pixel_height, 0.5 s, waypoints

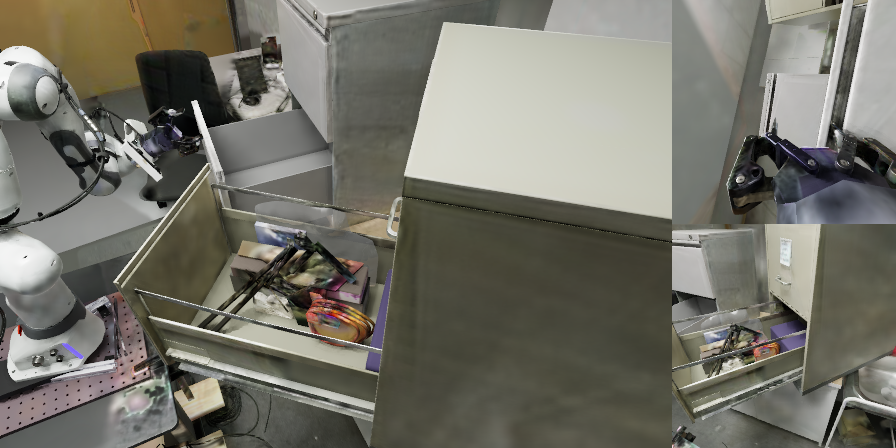R -397 647 1042, 90 -42 10, 42 91 4, 88. Camera 1022, -1 71 70, 100 1 0

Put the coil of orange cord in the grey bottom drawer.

R186131356501503501499
